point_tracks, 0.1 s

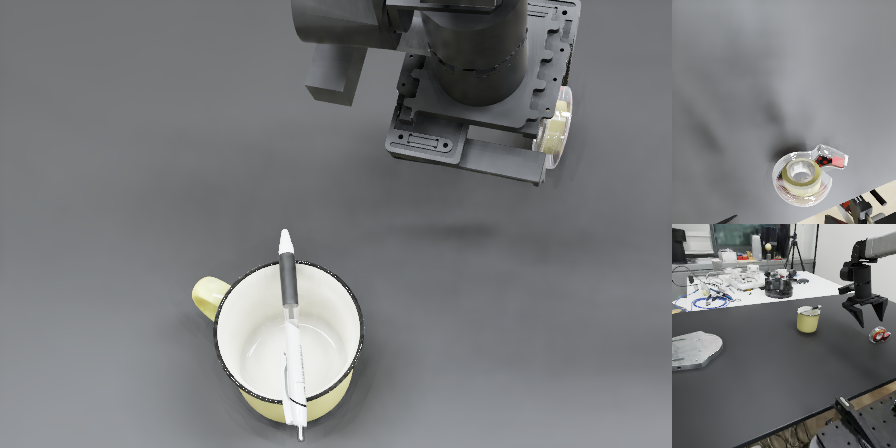R 153 -71 561, 23 22 95, 27 -95 16, 73. Camera 557, 0 -45 -89
0: (553.5, 54.0, 0.447)
1: (533.0, 186.5, 0.553)
2: (561.7, 66.2, 0.568)

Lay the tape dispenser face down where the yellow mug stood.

0: (552.8, 39.4, 0.450)
1: (537.9, 166.5, 0.559)
2: (558.7, 43.2, 0.571)
